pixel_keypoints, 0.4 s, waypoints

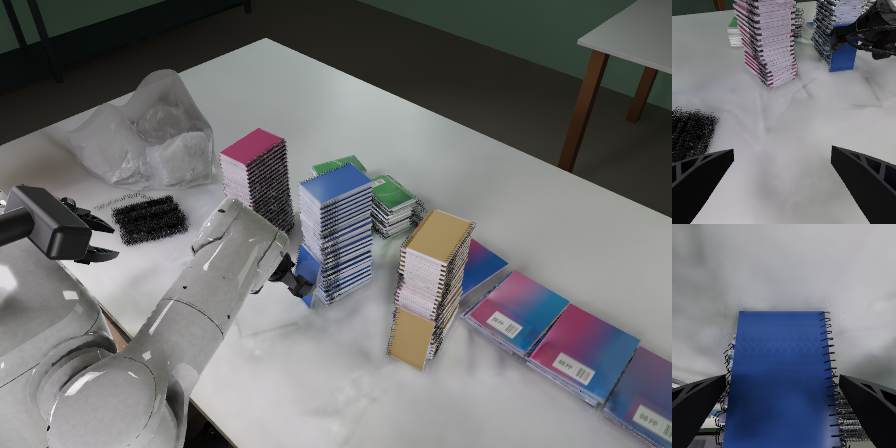R -74 113 1324, 53 33 78, -57 -54 62, 88. L -496 40 1293, 76 23 61, 38 61 -69, 90. Camera 1038, -1 -75 -66

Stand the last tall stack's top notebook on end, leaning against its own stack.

R429554492477599491449554494
